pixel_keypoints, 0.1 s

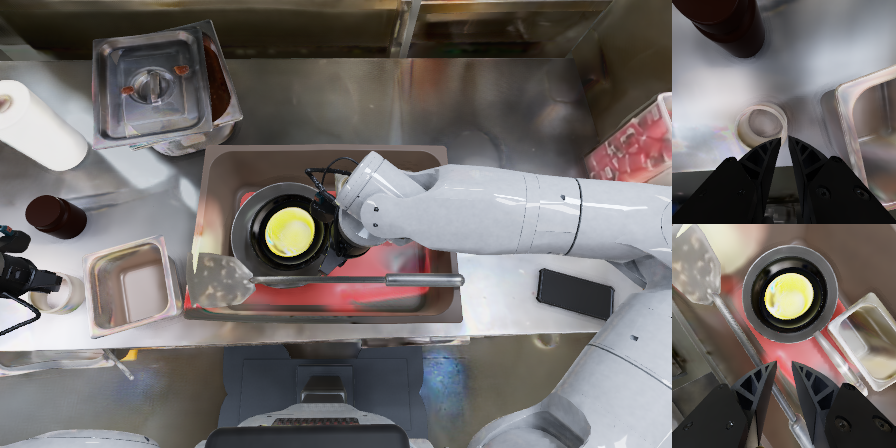R 9 49 679, -22 29 93, 57 -74 37, 20. L -565 126 745, -2 32 95, 100 4 1, 19. Camera 857, 2 -32 -95

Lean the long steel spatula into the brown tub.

R521525485505565491513540487 L170577500230595500207593500
